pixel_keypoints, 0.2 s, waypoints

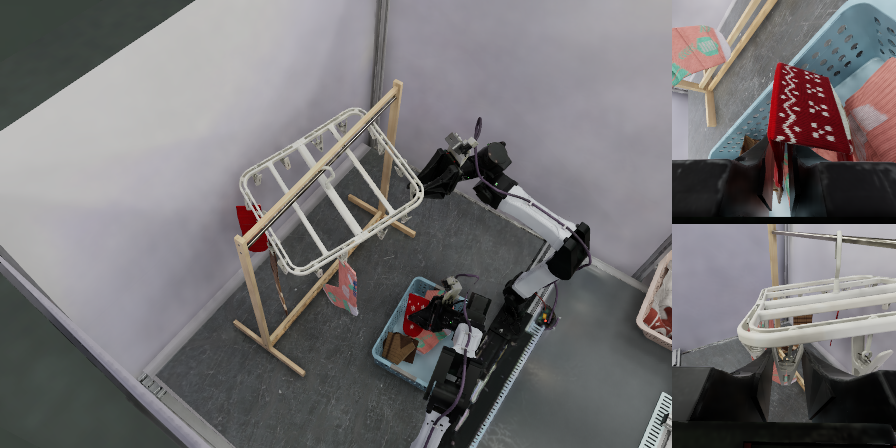R 197 -88 1368, -90 21 -39, -41 -75 52, 29. L 228 266 1607, -72 -28 63, 65 5 76, 11. Camera 1563, 0 -56 -83

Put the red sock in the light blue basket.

R616420504583445502574427498 L615660510581638507577637511
